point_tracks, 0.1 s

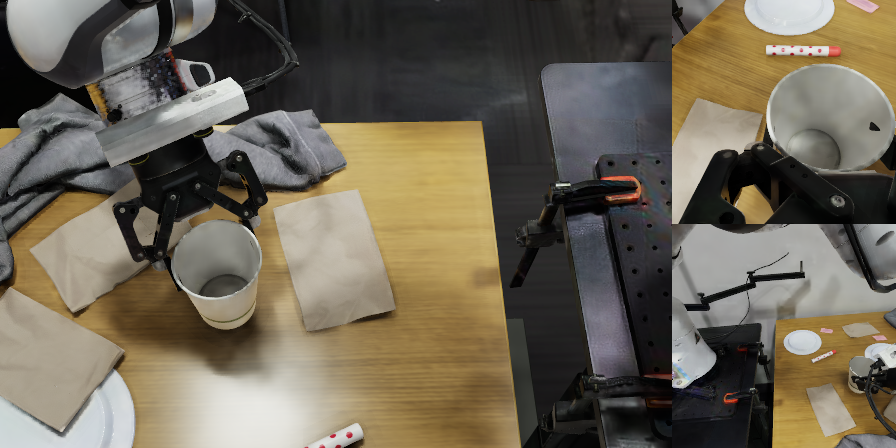R -119 47 899, 36 90 24, -88 42 -23, 82. Camera 903, 0 -48 -88
0: (170.4, 161.4, 0.870)
1: (264.1, 248.8, 0.911)
2: (172.4, 291.9, 0.887)

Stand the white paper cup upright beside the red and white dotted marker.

0: (171.6, 158.3, 0.857)
1: (266.7, 247.8, 0.896)
2: (172.4, 291.1, 0.874)
